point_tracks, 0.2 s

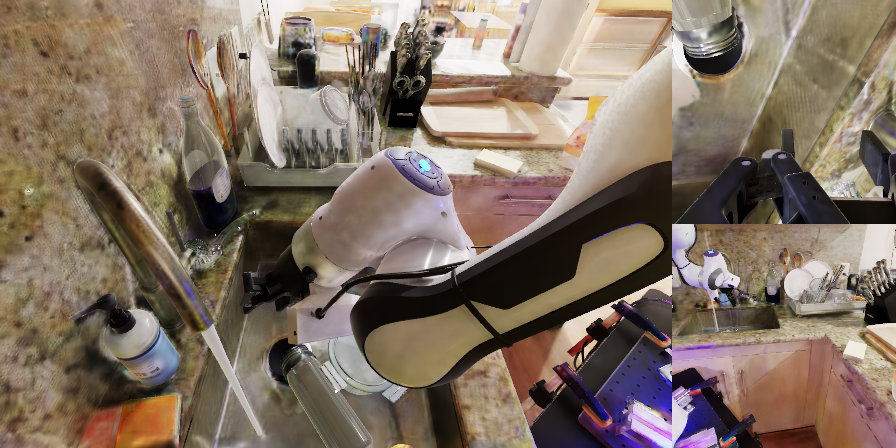R -115 129 519, -57 53 63, -78 -10 -62, 52. Camera 669, 2 -73 -68
0: (301.8, 272.5, 0.443)
1: (283.9, 303.7, 0.541)
2: (242.6, 306.2, 0.497)

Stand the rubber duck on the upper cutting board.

0: (327.6, 285.7, 0.430)
1: (317.3, 323.3, 0.527)
2: (269.4, 319.1, 0.493)
